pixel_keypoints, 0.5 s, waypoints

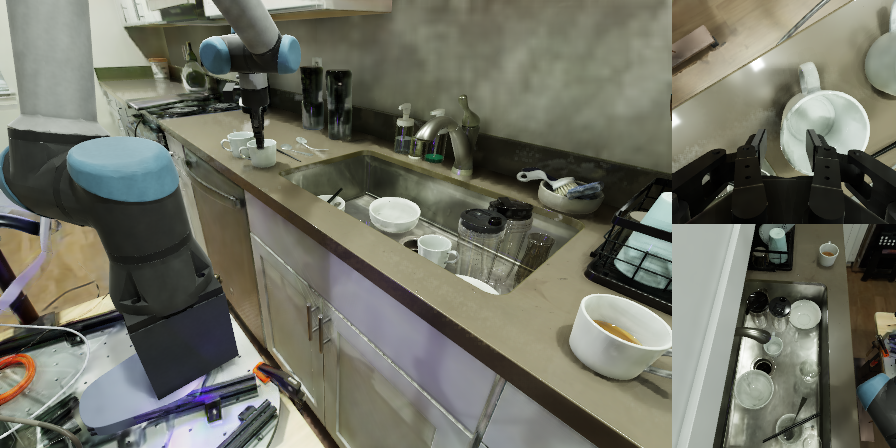R -229 -253 983, -2 81 58, -15 -58 80, 37. Camera 362, 0 -87 -50

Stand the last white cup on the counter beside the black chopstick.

R415255443420332426421316469
